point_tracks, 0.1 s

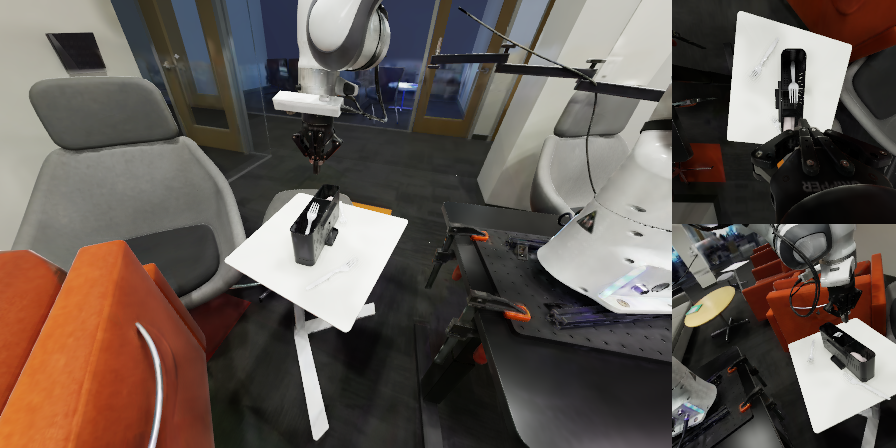R -50 -145 605, -6 83 55, -96 -20 20, 1. Camera 468, 3 -79 -61
0: (317.7, 119.3, 0.539)
1: (320.7, 169.4, 0.603)
2: (313.1, 168.2, 0.607)

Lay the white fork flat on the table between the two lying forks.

0: (317.8, 120.7, 0.539)
1: (327.8, 171.9, 0.599)
2: (306.1, 168.2, 0.611)
